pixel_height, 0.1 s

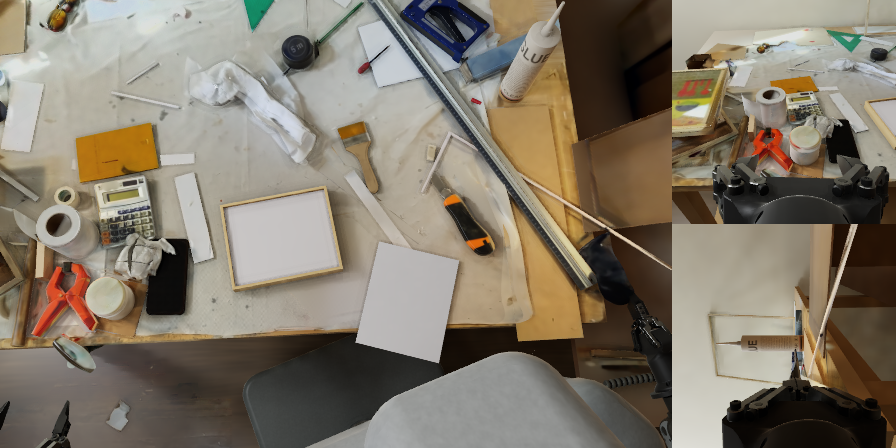R 546 1129 201, -32 1 95, 1 100 -1, 1. L -447 955 -2, -1 57 82, 100 0 1, 89. Camera 1193, 0 96 28, 100 0 0

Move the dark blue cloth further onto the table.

R622295062499497501499
